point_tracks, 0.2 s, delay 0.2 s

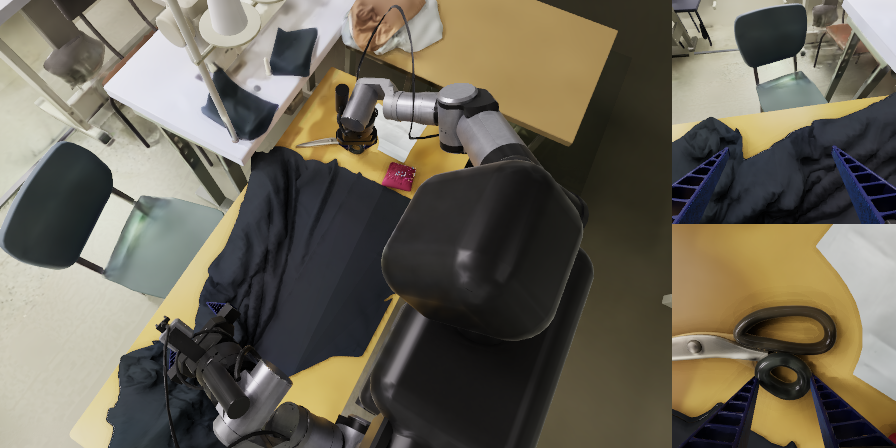R 66 -250 1210, -1 12 99, 100 -3 1, 52. L -305 213 780, -65 -28 71, 61 -75 26, 103. Camera 1059, 0 -35 -94
0: (358.7, 134.4, 1.091)
1: (345.2, 148.1, 1.209)
2: (367.1, 147.5, 1.210)
10: (215.2, 354.9, 0.694)
11: (212.1, 301.4, 0.796)
12: (170.3, 349.2, 0.763)

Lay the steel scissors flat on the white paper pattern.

0: (359.6, 128.5, 1.062)
1: (352.0, 142.9, 1.181)
2: (361.8, 142.6, 1.181)
